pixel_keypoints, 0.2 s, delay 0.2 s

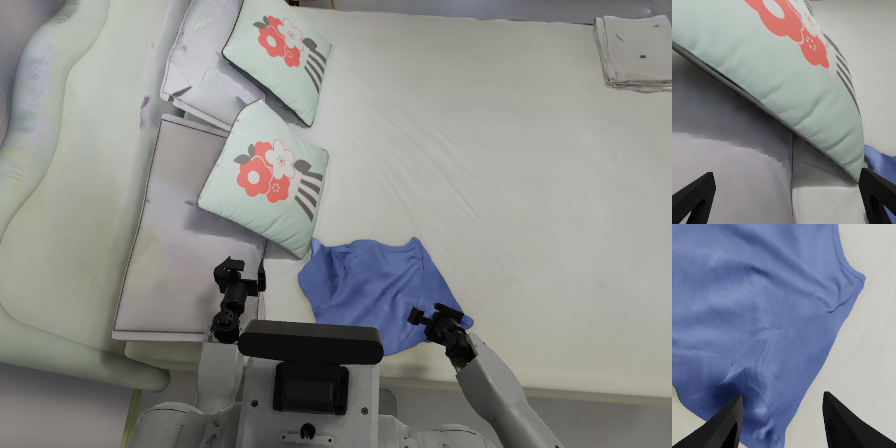R 279 255 1296, -13 -20 97, 39 -91 -14, 49. L -251 105 1267, 8 -70 71, 100 9 -2, 89. Camera 1434, 1 -41 -91

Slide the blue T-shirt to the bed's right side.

R614668534609676527603637539 L401609502
